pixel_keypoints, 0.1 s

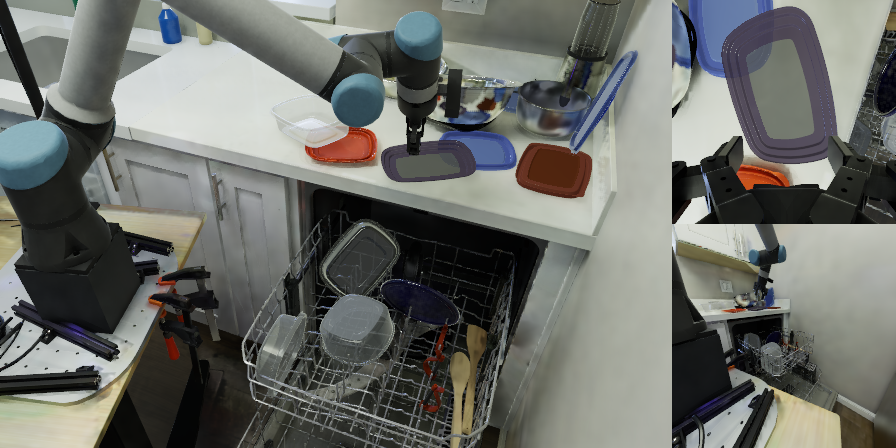R 168 -187 1064, 12 40 91, -16 91 -38, 69. Camera 654, 1 -77 -64

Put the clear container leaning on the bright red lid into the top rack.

R555280521552326513556359515
